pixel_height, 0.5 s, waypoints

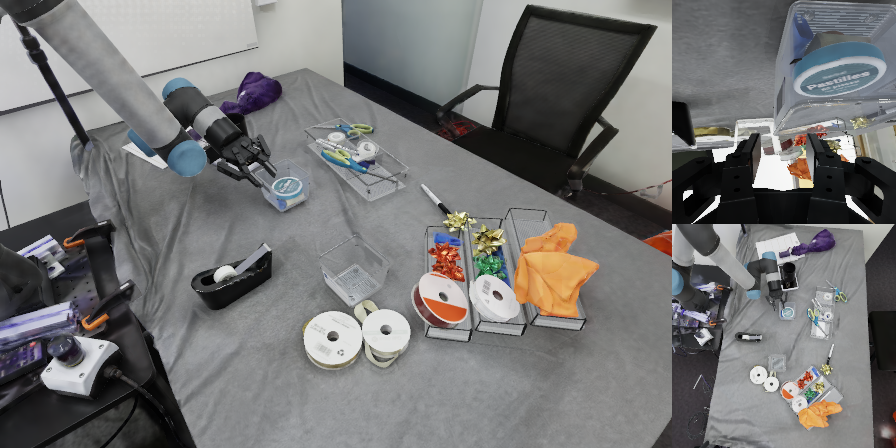R -187 500 716, 69 48 -53, 65 -11 75, 35. Camera 599, -3 68 74, 100 4 0

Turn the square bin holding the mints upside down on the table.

R266183078500500500501
